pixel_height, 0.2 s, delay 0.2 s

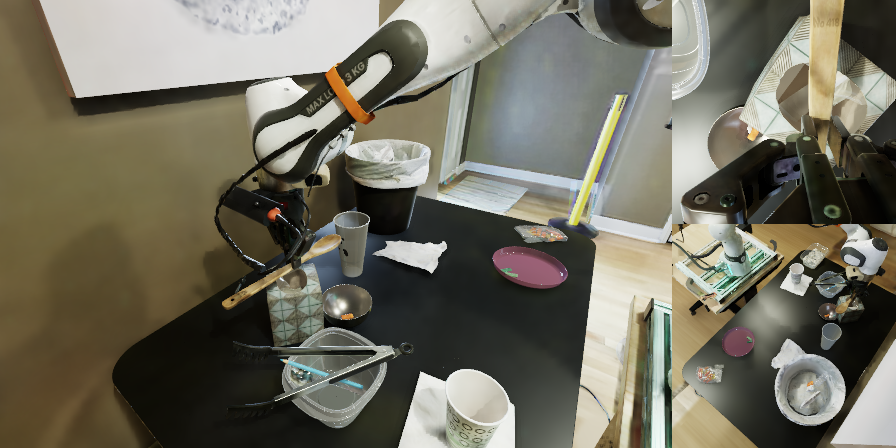R -101 382 565, 3 100 0, -73 2 69, 16. Camera 567, -1 47 88, 100 3 0

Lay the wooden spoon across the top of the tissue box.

R291269161500500503484
